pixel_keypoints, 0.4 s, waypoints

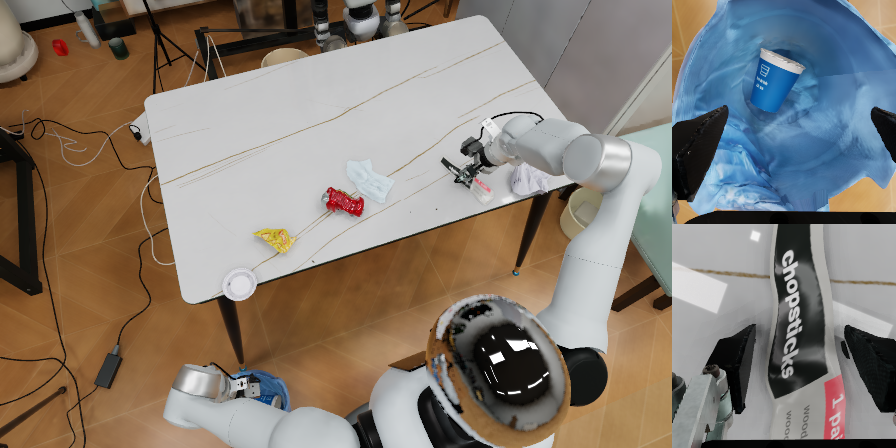R 383 -144 1409, -20 23 95, 78 -55 30, 59. L -275 580 1546, 26 45 85, 18 85 -50, 92. Camera 1936, 0 -48 -88

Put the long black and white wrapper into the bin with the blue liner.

R647406501618437502635418500 L401755500418791498416735502
